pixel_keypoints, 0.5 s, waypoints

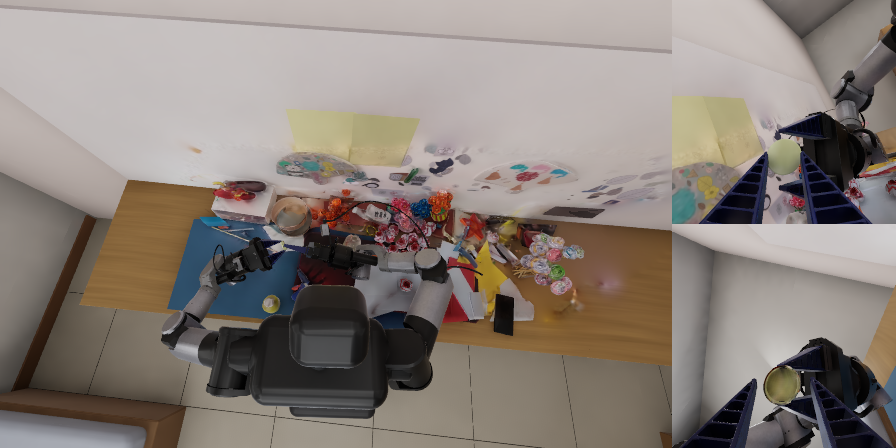R -171 73 982, -93 -30 -23, -26 6 97, 50. L -188 78 980, 83 -33 -44, 39 92 5, 31. Camera 1244, -1 -34 -94

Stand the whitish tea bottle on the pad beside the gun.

R488542505457528500455527509 L421548499448542500443526500
